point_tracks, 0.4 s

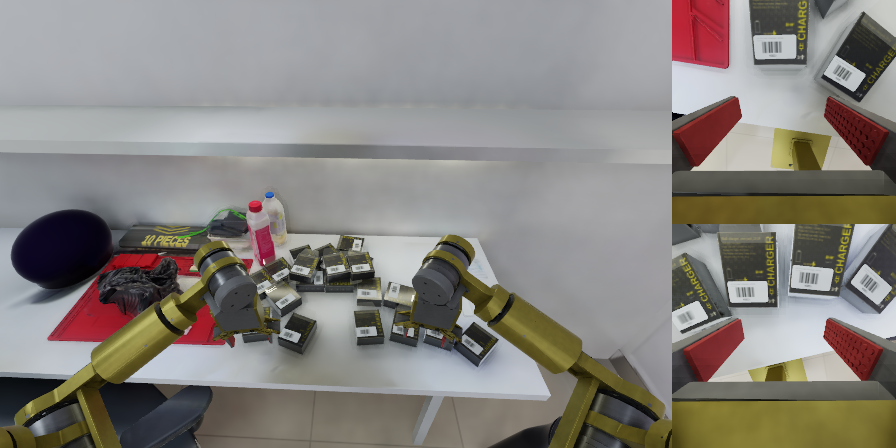R 218 284 794, 5 68 73, 96 18 -23, 83. L -207 290 793, -1 67 74, 99 -8 9, 83. Base. Camera 805, -1 -78 -63
0: (432.1, 315.4, 0.707)
1: (403.1, 333.0, 0.806)
2: (445.4, 343.9, 0.782)
10: (242.3, 319.3, 0.704)
11: (273.3, 338.9, 0.797)
12: (231.1, 343.5, 0.788)
base: (0.000, 0.000, 0.000)

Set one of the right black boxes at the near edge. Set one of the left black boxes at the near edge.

base: (0.020, 0.001, 0.000)
